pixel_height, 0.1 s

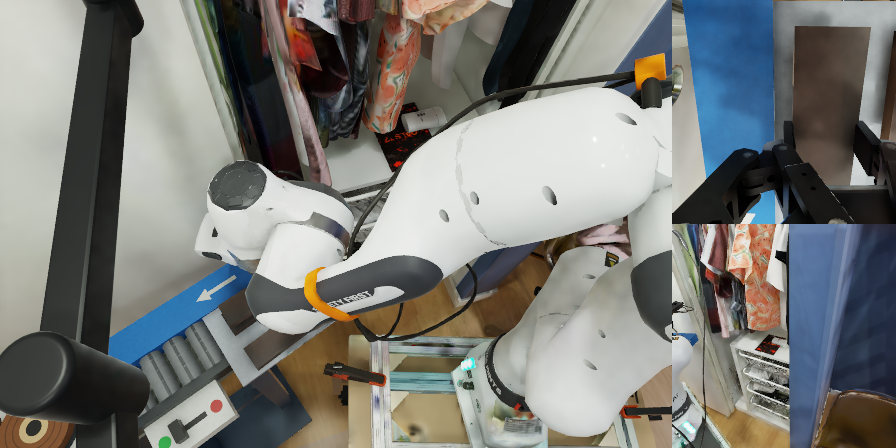R -117 781 276, -1 100 0, 59 1 -81, 45. Camera 968, 0 89 45, 100 0 0

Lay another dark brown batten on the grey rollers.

R272280211500500499460
